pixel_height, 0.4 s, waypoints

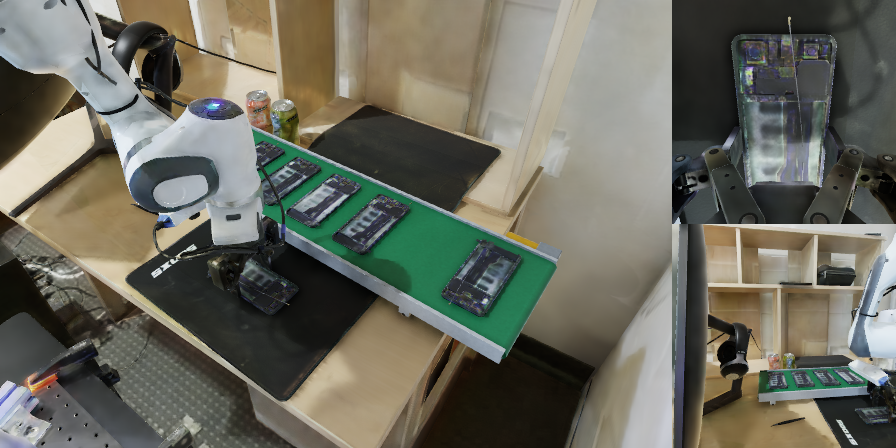R -161 636 557, 0 100 0, -60 0 -80, 76. Camera 646, -1 67 74, 100 1 0

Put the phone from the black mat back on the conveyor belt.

R256262056500493500460
